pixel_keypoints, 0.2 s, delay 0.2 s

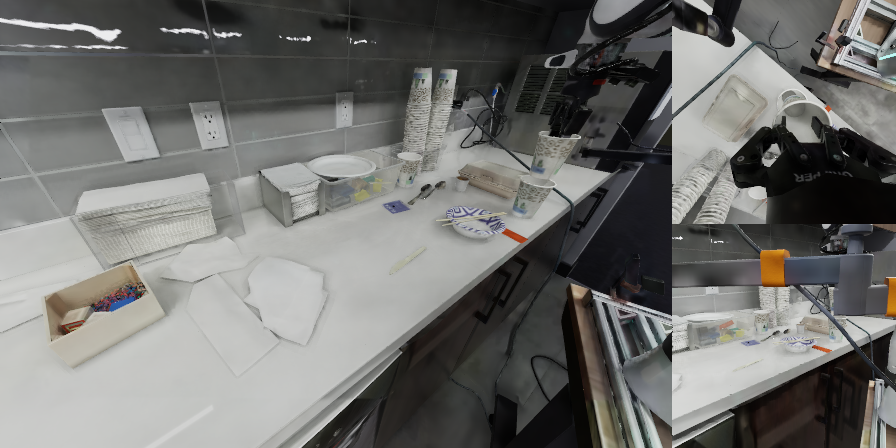R 592 -219 674, 0 85 53, -30 51 -81, 50. Camera 402, 1 -84 -54

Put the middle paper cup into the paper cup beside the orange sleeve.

R728344552703407541711417555
